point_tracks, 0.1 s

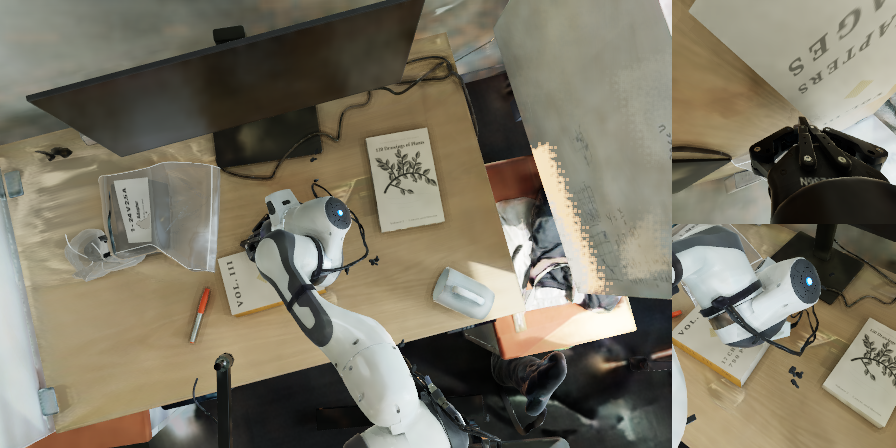R -217 50 1379, -64 21 74, -25 85 -46, 0. Camera 1408, -1 -9 -100
0: (274.3, 235.0, 1.291)
1: (247.7, 241.1, 1.383)
2: (245.1, 248.2, 1.374)

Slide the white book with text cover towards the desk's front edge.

0: (276.9, 236.3, 1.292)
1: (249.5, 243.9, 1.383)
2: (247.2, 251.1, 1.374)
